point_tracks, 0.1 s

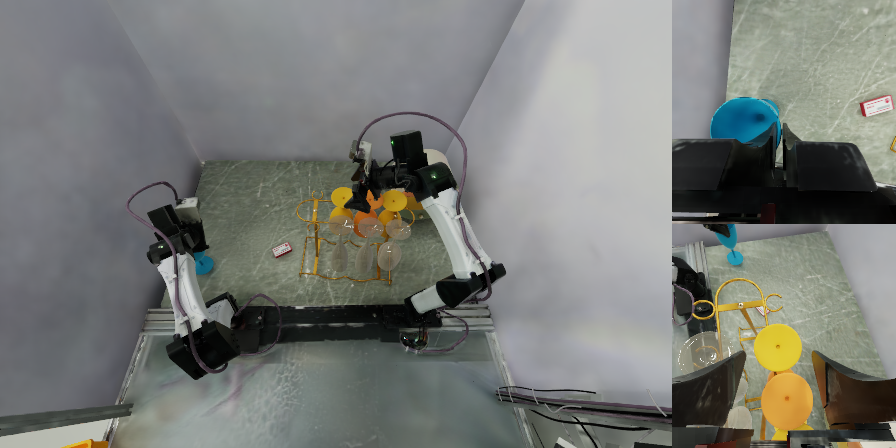R 42 -94 742, -86 3 50, 22 -87 43, 87. L -435 56 853, -19 -17 97, 98 -12 17, 6. Camera 961, 4 -52 -85
0: (392.5, 186.2, 0.682)
1: (347.0, 206.4, 0.719)
2: (354.6, 175.2, 0.765)
10: (188.2, 251.4, 0.737)
11: (205.3, 240.8, 0.855)
12: (196.8, 241.8, 0.851)

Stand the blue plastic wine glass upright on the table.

10: (188.4, 251.7, 0.736)
11: (204.7, 241.3, 0.854)
12: (198.0, 242.2, 0.851)
